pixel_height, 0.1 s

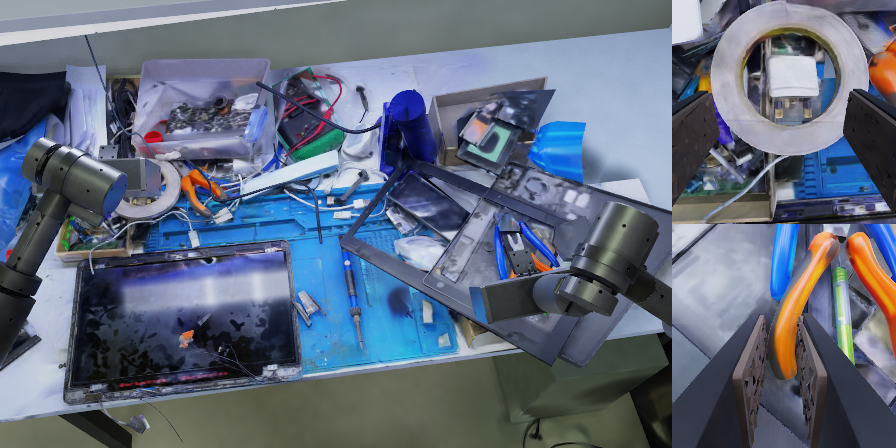R 252 818 366, 4 91 42, 98 -12 16, 14. L -329 829 547, -2 89 46, 100 0 4, 65. Camera 912, 0 86 50, 100 0 0

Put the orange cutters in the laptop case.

R514291094500500500511 L125189081499499500501
